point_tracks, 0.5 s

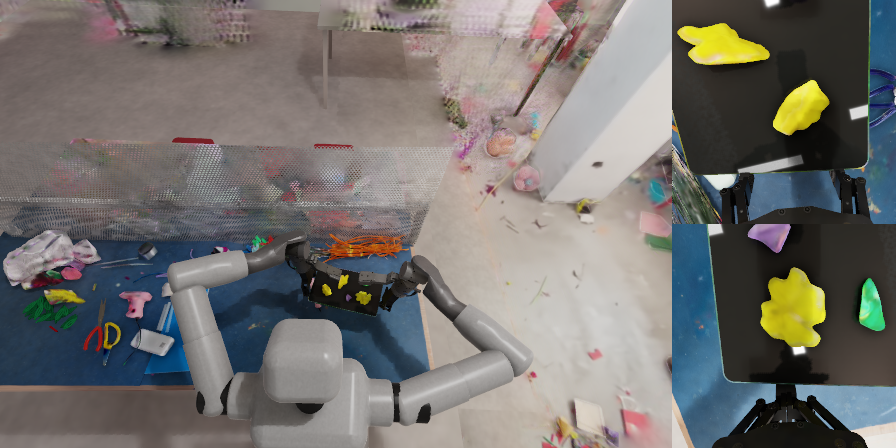R 167 296 1188, -29 57 77, 20 -75 63, 0. L -93 228 1222, 14 60 79, -25 79 -56, 72. Camera 1300, 2 -57 -82
0: (395.7, 291.7, 1.096)
1: (381.2, 307.6, 1.182)
2: (381.9, 302.6, 1.195)
10: (304.3, 268.9, 1.127)
11: (307.5, 295.8, 1.196)
12: (314.7, 273.8, 1.247)

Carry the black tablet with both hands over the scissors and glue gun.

0: (383.4, 291.5, 1.089)
1: (369.5, 307.6, 1.175)
2: (370.1, 302.6, 1.187)
10: (296.8, 269.5, 1.121)
11: (300.8, 296.6, 1.189)
12: (308.7, 274.6, 1.241)
